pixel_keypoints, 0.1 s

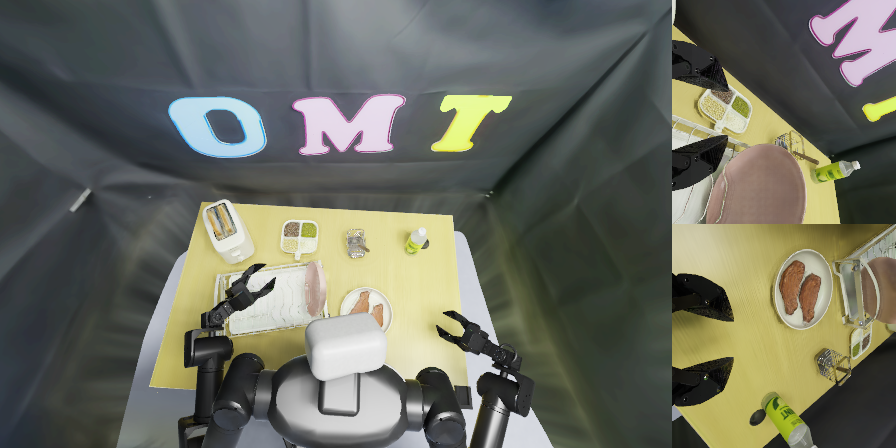R 378 345 1153, -47 -19 86, 49 -87 7, 44. L -239 172 1156, 56 -47 68, 55 83 12, 53. Camera 1357, 0 -43 -90

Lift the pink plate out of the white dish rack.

R617663518590658518592636517 L414600504445586501439564496
